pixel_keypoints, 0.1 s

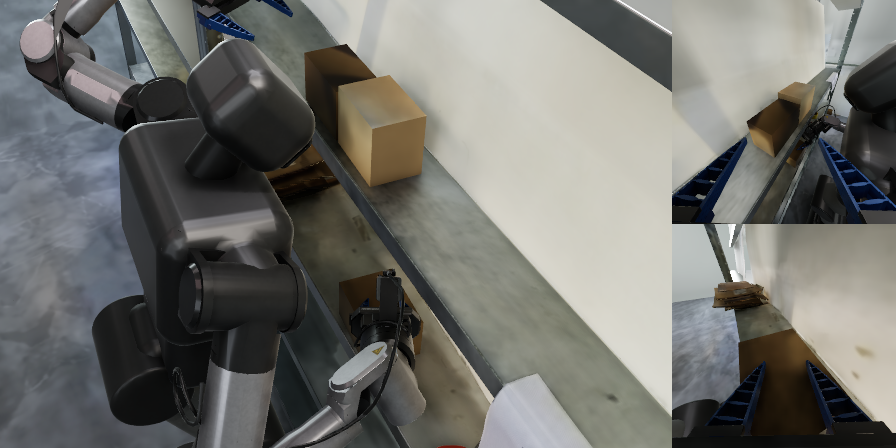R 90 151 1448, 2 -35 94, 100 1 -2, 56. L -117 -342 1320, 79 56 -25, -57 54 -61, 100. Camera 1163, 0 -75 -66

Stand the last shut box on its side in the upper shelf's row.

R545674495525627496562628496 L380152500409223499454181501
